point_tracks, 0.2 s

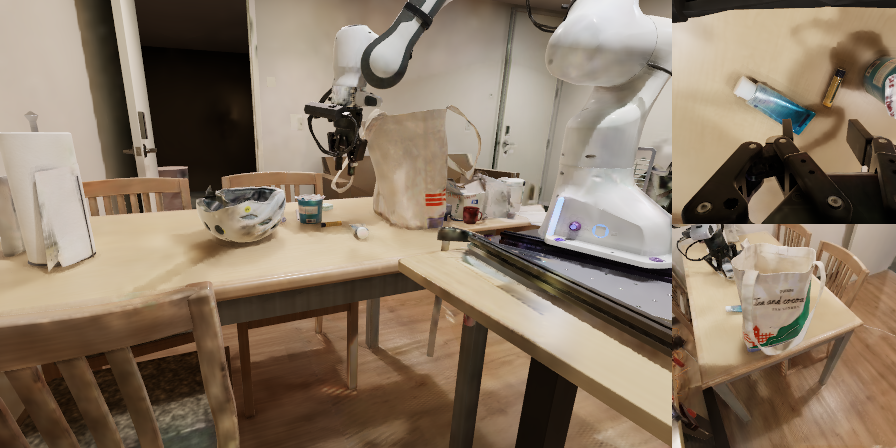R 25 -152 932, -4 91 42, -62 -35 70, 51. Camera 287, 0 -96 -26
0: (347.2, 125.2, 0.882)
1: (353.1, 172.6, 0.907)
2: (336.9, 166.6, 0.957)

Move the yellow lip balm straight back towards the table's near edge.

0: (332.9, 149.3, 0.927)
1: (337.2, 194.0, 0.953)
2: (327.4, 185.9, 1.010)
